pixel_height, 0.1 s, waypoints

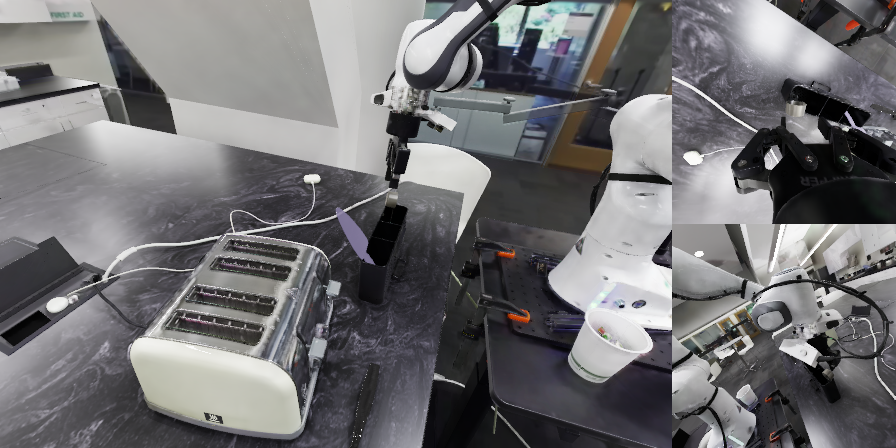R 153 368 735, -9 98 -18, 0 -18 -98, 60. Camera 550, 2 56 83, 100 -4 0

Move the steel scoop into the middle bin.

R396181184500506502505
